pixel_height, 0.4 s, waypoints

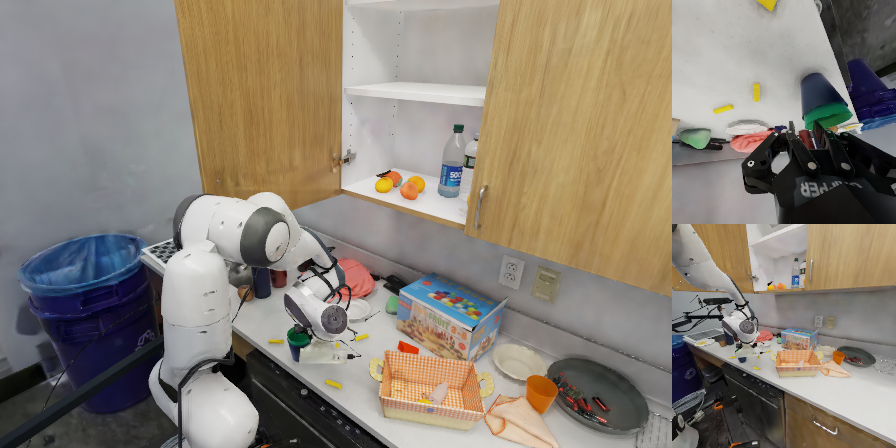R -77 836 989, -21 69 69, -98 -16 -15, 39. Camera 938, 0 42 91, 100 0 0

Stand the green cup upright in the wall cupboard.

R312332102500500500501
